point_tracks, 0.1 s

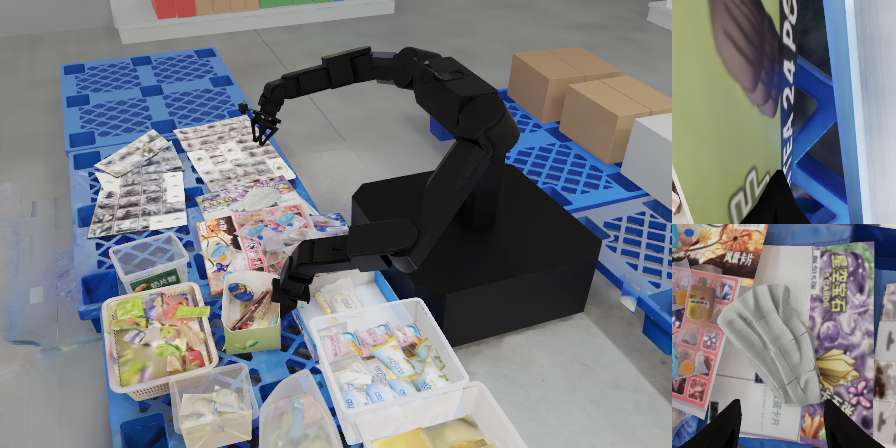R -257 -279 2246, -33 93 16, -49 -31 82, 47. L -147 243 1819, -34 79 51, 94 23 27, 0. Camera 1270, 0 -83 -56
0: (270.2, 106.0, 2.227)
1: (263.1, 142.7, 2.219)
2: (255.1, 138.5, 2.274)
10: (295.1, 280.5, 1.759)
11: (285.0, 314.6, 1.822)
12: (277.9, 313.2, 1.817)

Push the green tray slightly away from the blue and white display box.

0: (270.2, 106.1, 2.227)
1: (263.1, 142.8, 2.219)
2: (255.1, 138.5, 2.274)
10: (289.1, 276.8, 1.747)
11: (277.6, 311.3, 1.809)
12: (270.5, 309.6, 1.803)
